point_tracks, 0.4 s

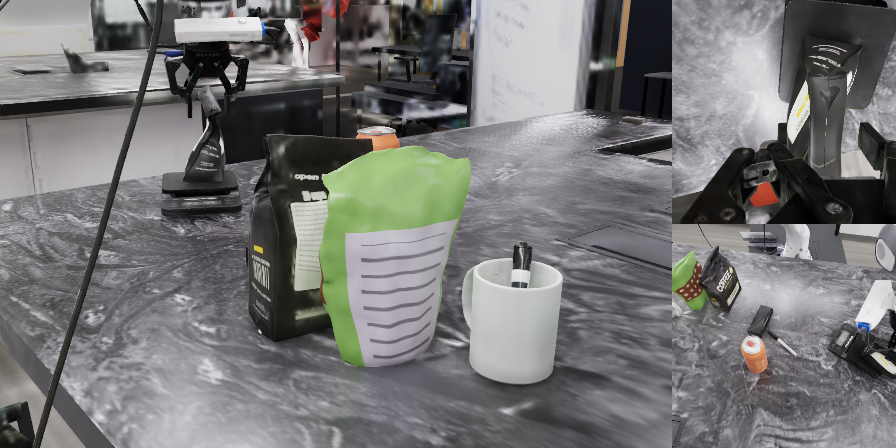R -223 -197 1324, -5 89 46, -95 9 -28, 62. Camera 354, 0 -95 -30
0: (206.7, 43.4, 1.270)
1: (231.9, 110.6, 1.336)
2: (185.1, 112.9, 1.313)

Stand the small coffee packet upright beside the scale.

0: (207.0, 43.5, 1.270)
1: (221.0, 111.2, 1.331)
2: (197.0, 112.5, 1.319)
